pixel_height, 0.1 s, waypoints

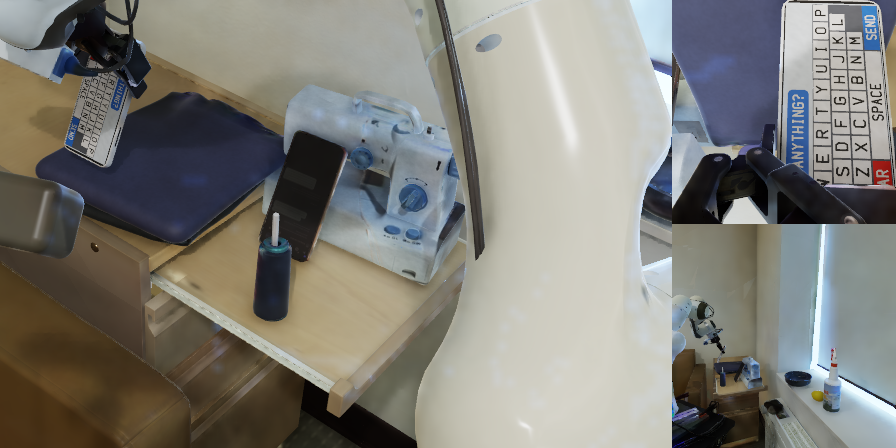R -212 571 978, 26 88 39, -84 0 55, 75. Camera 735, 7 62 79, 99 -11 0

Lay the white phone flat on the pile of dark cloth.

R127086146500499500460
